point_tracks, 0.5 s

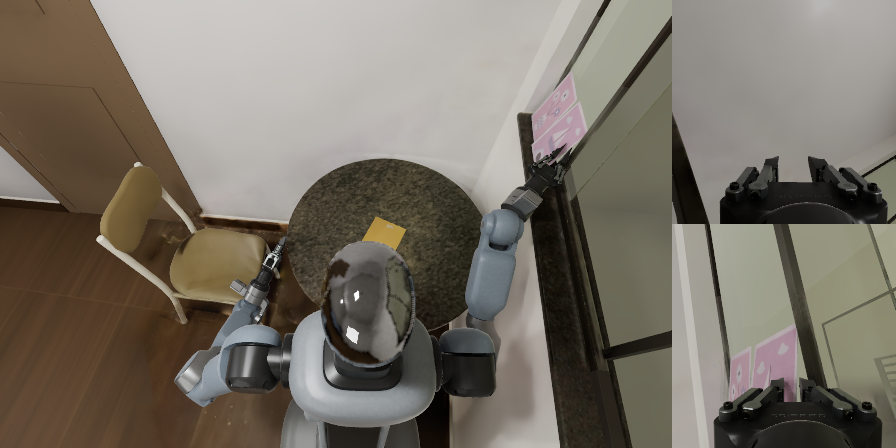R 628 -207 1043, 66 -73 14, 75 64 -18, 16. L -181 54 1343, 47 -88 -4, -7 0 -100, 33. Camera 1252, -1 -54 -84
0: (540.6, 179.8, 1.026)
1: (560.9, 144.2, 1.047)
2: (572.1, 152.2, 1.040)
10: (268.6, 269.3, 1.348)
11: (282.8, 239.7, 1.317)
12: (286.0, 239.0, 1.369)

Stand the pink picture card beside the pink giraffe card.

0: (539.7, 184.5, 1.021)
1: (560.5, 148.3, 1.039)
2: (572.3, 156.8, 1.032)
10: (268.6, 269.4, 1.348)
11: (282.8, 239.7, 1.317)
12: (286.0, 239.0, 1.370)
